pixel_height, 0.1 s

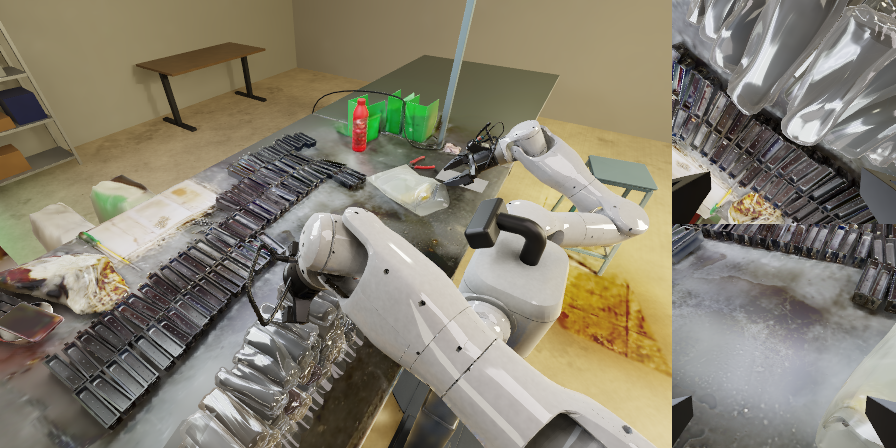R 378 588 936, -78 59 20, 24 -1 97, 89. L -96 509 397, -41 83 37, -2 40 -92, 90. Camera 819, 0 65 76, 100 0 0

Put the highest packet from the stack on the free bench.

L298287291477528503500
